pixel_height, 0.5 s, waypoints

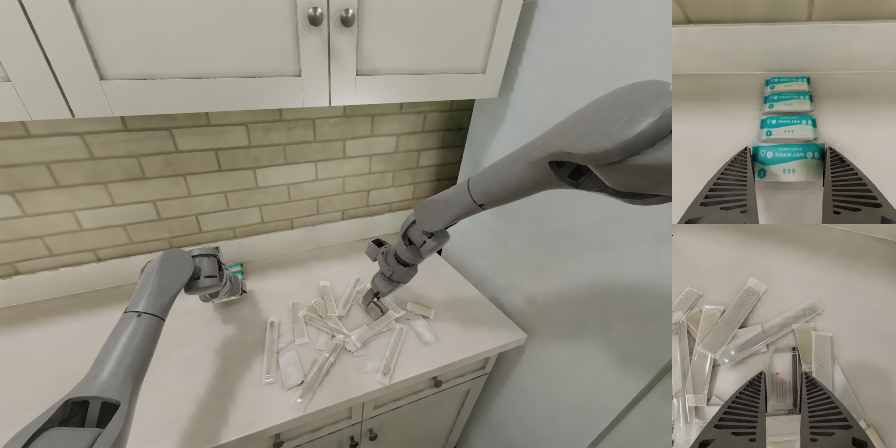R 104 609 587, -23 92 32, 81 0 59, 45. L -344 617 626, -21 78 59, 95 0 32, 94. Base. Camera 651, 0 50 86, 100 1 0

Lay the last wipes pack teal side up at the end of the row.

R372302033 L228294027500500500494 B500500500
